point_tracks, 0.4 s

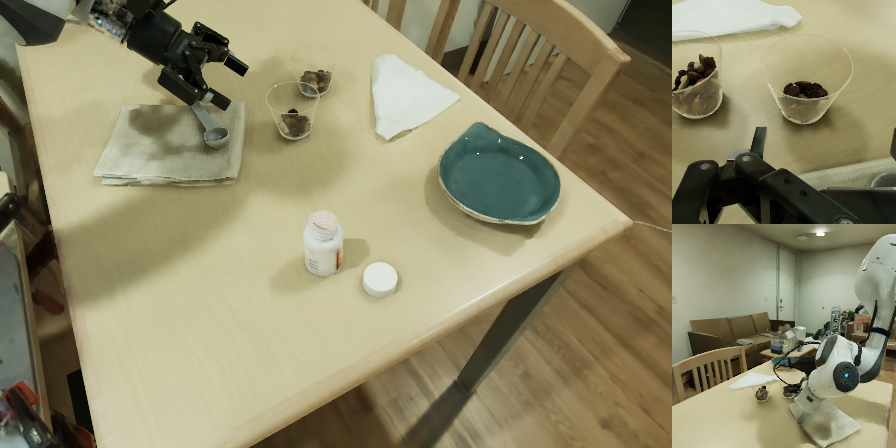R -158 -219 714, 81 46 37, -17 79 -59, 88. Camera 506, 1 -62 -78
0: (167.9, 43.6, 0.669)
1: (247.8, 69.5, 0.746)
2: (227.8, 109.8, 0.682)

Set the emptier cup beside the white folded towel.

0: (173.0, 44.0, 0.677)
1: (251.5, 68.5, 0.754)
2: (234.5, 106.7, 0.687)
